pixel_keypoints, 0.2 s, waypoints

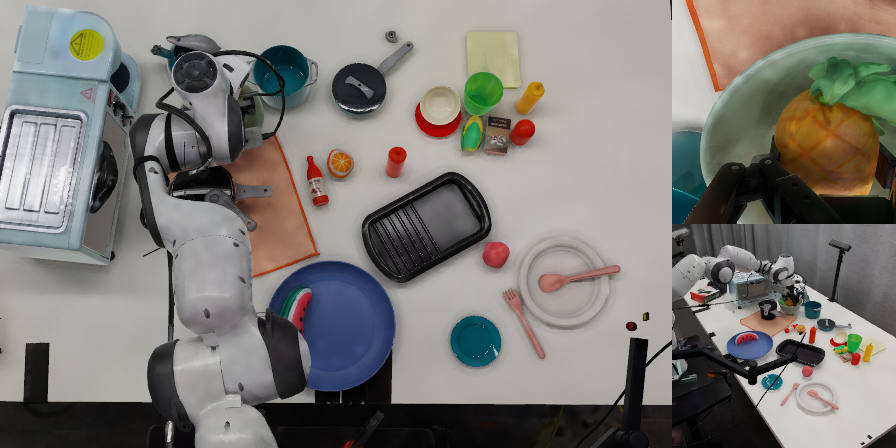R -227 -210 1404, -3 7 100, -98 19 -4, 70. Camera 1384, 0 -21 -98

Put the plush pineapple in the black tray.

R377316461398336464373342465
